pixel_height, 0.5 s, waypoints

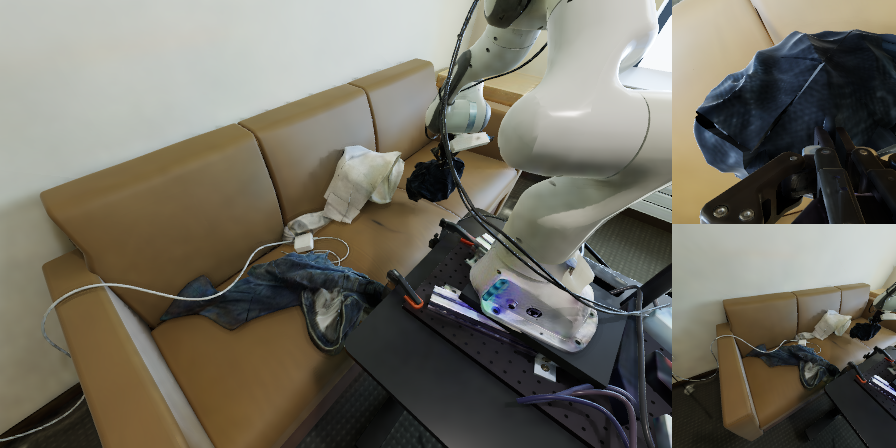R 427 635 1009, 3 99 16, -96 7 -28, 9. Camera 876, 0 69 72, 100 0 0

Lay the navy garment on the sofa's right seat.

R441146222534497494491
